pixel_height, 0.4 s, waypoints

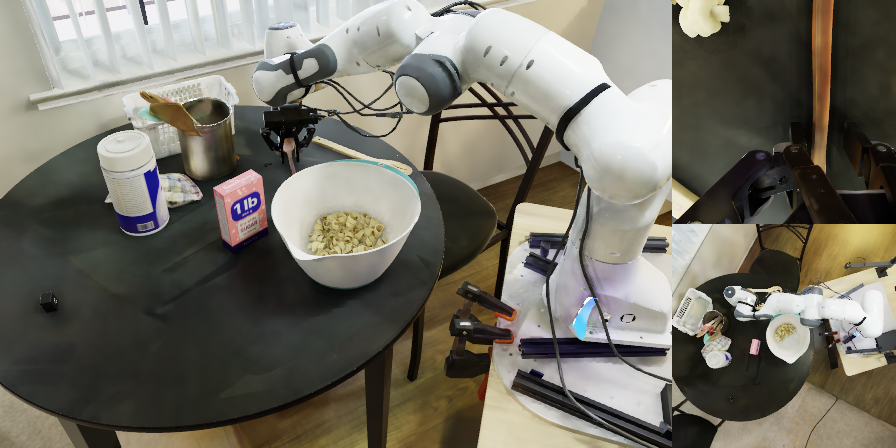R -123 822 1247, 0 100 -1, -98 0 -18, 34. Camera 839, 0 64 77, 100 0 0

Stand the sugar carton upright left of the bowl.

R289147061500506500501
